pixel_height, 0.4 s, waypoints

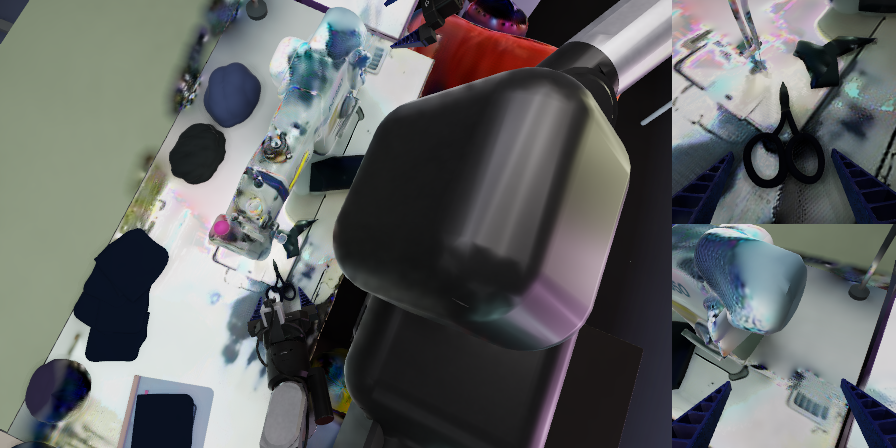R 122 701 575, -80 60 -8, -11 -2 99, 103. L -135 889 -15, -21 60 77, 97 1 25, 93. Camera 899, 0 98 18, 100 0 0

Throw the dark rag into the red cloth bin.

L280298023500500500503
